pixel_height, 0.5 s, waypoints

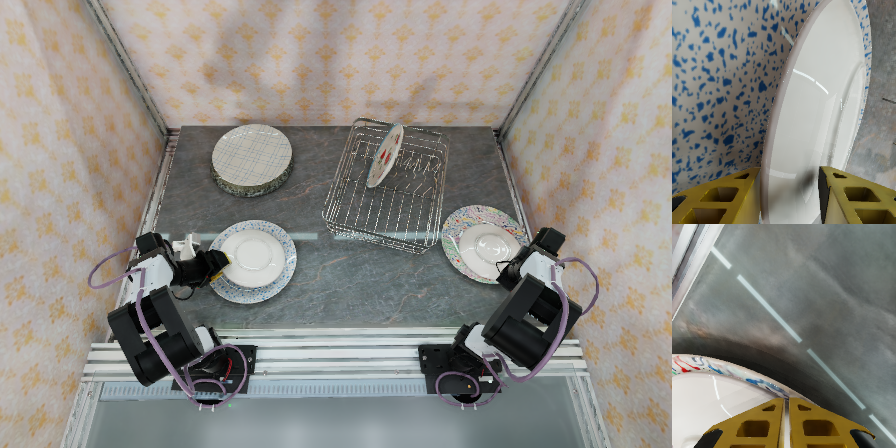R 491 939 361, 22 95 24, -67 32 -67, 0. L -280 907 377, 57 70 44, 62 -71 34, 27. Camera 971, 1 87 49, 100 -2 0

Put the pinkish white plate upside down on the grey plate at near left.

R507270028502504497500 L221268050494498510517
